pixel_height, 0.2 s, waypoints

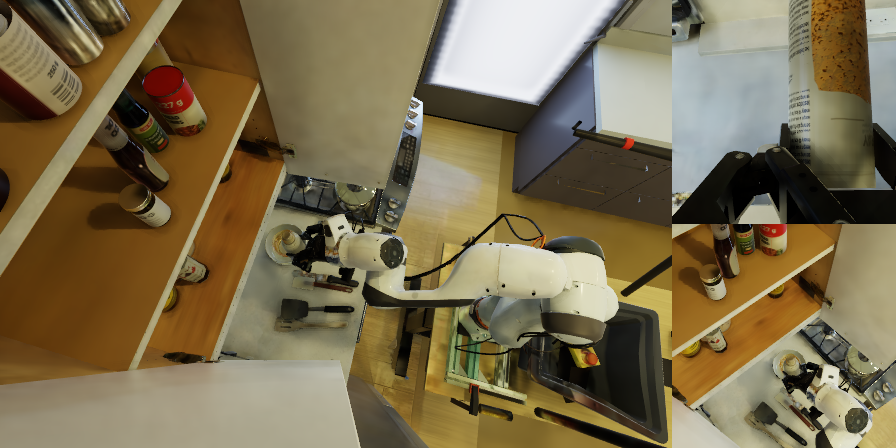R -122 893 278, -72 64 25, -34 -2 -94, 57. Camera 1352, 0 93 36, 100 0 0

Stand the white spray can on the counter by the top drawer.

R282260391503482502460
